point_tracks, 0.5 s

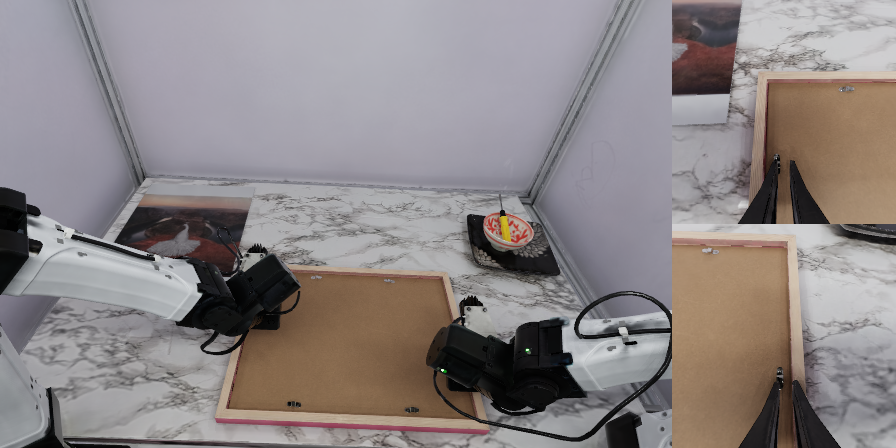R 224 240 658, 2 18 98, 100 3 -3, 14. L -145 156 715, 0 14 99, 100 3 0, 13. Camera 640, 4 -76 -65
0: (489.6, 374.4, 0.540)
1: (453.6, 359.7, 0.659)
2: (473.2, 360.4, 0.658)
10: (245.0, 311.2, 0.596)
11: (268.7, 305.7, 0.715)
12: (251.2, 305.1, 0.715)

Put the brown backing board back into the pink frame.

0: (486.9, 329.1, 0.557)
1: (449.1, 350.0, 0.656)
2: (467.5, 351.2, 0.657)
10: (241.7, 280.6, 0.610)
11: (263.0, 303.3, 0.715)
12: (246.0, 302.6, 0.715)
